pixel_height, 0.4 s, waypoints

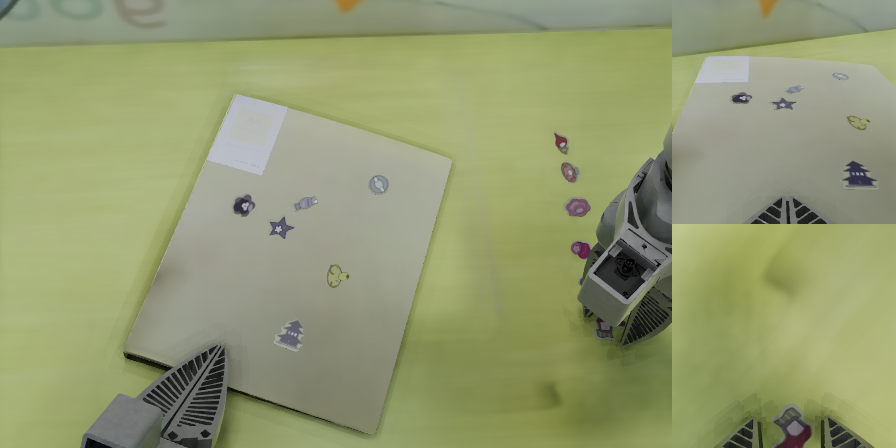R 264 792 366, 0 100 0, -71 0 70, 33. L -111 790 322, 32 42 85, 94 0 -35, 0. Camera 817, 0 86 51, 100 0 0

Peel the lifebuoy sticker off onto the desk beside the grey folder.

R620310046500499500501 L216361028500500500500
